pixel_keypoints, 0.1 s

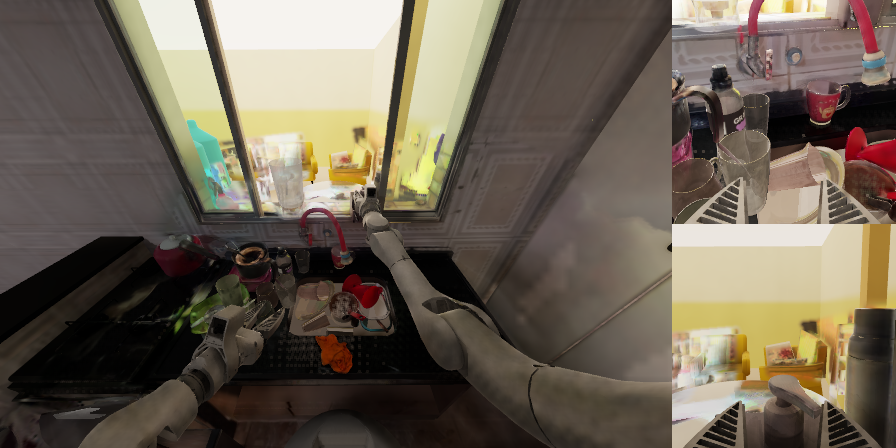R 129 -151 899, -1 -51 86, 100 -1 0, 54. L -187 251 553, 21 -9 97, 97 13 -20, 52. Base. Camera 743, 0 -84 -55

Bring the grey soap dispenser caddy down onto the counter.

R531469499521452499533452499 L409668500447630502427623499 B500500500
